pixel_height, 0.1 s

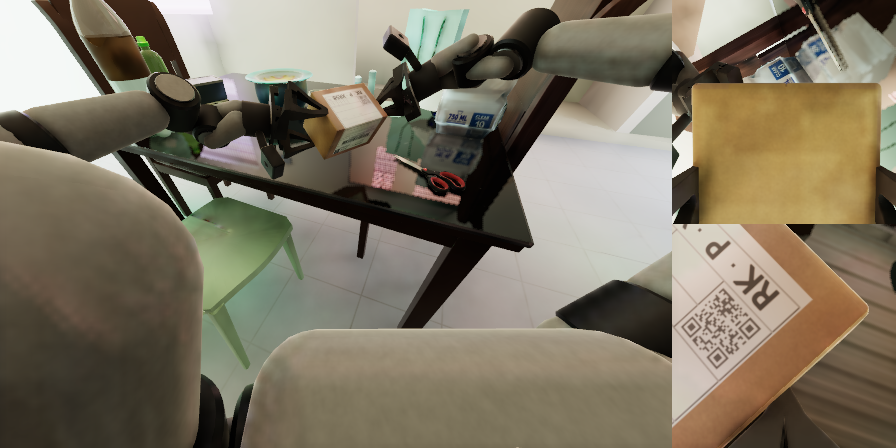R 82 163 507, -80 56 22, 9 -25 97, 0. L -38 167 429, 93 23 27, -32 87 38, 80. Base. Camera 292, 0 72 70, 100 0 0

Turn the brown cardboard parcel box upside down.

R371111130499500502500 L317126126513502514494 B500500500
